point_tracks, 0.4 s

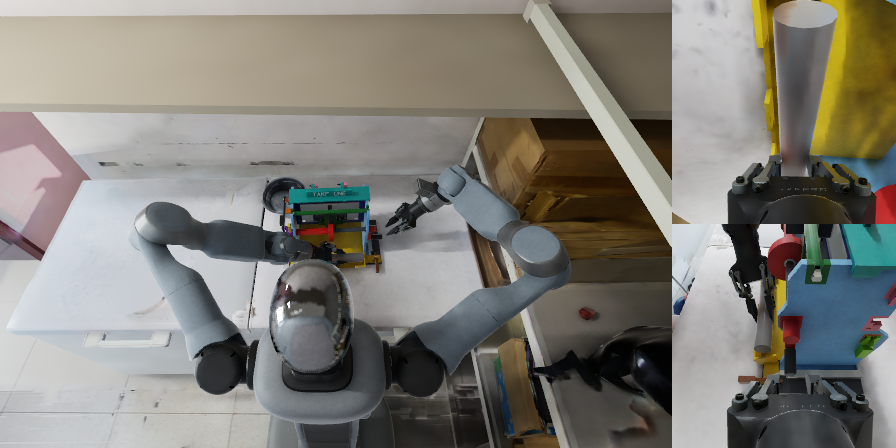R 183 20 1219, -56 48 67, -5 -83 56, 31. L 32 123 1267, 70 17 70, -5 -96 28, 30. Camera 1177, -1 -56 -83
0: (412.8, 212.4, 1.139)
1: (389.3, 236.0, 1.205)
2: (387.4, 223.7, 1.233)
10: (320.8, 254.5, 1.184)
11: (344.5, 251.2, 1.274)
12: (345.3, 264.7, 1.261)

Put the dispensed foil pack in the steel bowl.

0: (412.8, 212.4, 1.139)
1: (389.3, 236.2, 1.204)
2: (387.3, 223.5, 1.234)
10: (322.9, 258.2, 1.141)
11: (347.5, 255.9, 1.230)
12: (348.0, 268.0, 1.218)
